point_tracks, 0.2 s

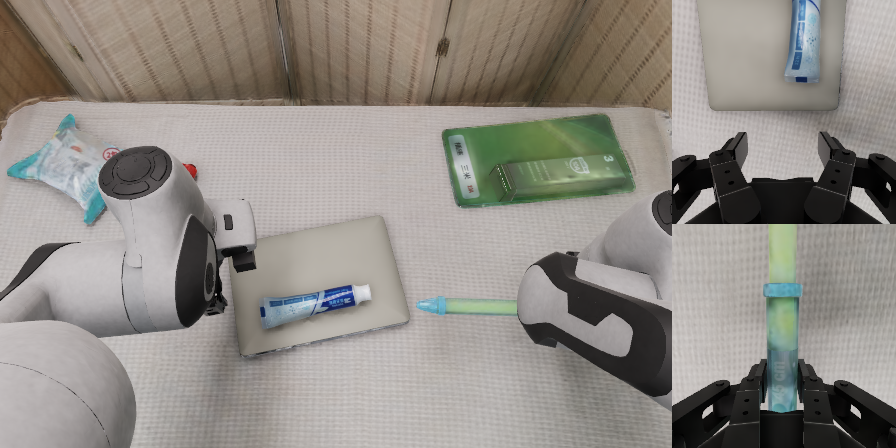R 355 132 786, 3 42 91, -4 91 -42, 24. L -184 88 773, 2 42 91, 20 89 -42, 62. Camera 886, -3 -42 -91
0: (596.3, 284.2, 0.678)
1: (560.7, 294.8, 0.795)
2: (565.0, 322.5, 0.777)
10: (195.3, 251.9, 0.664)
11: (219.5, 306.4, 0.756)
12: (213.9, 256.6, 0.790)

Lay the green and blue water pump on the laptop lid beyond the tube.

0: (596.3, 284.3, 0.677)
1: (561.9, 302.2, 0.790)
2: (563.8, 314.9, 0.782)
10: (165.8, 251.2, 0.657)
11: (193.8, 306.4, 0.748)
12: (189.3, 256.1, 0.782)
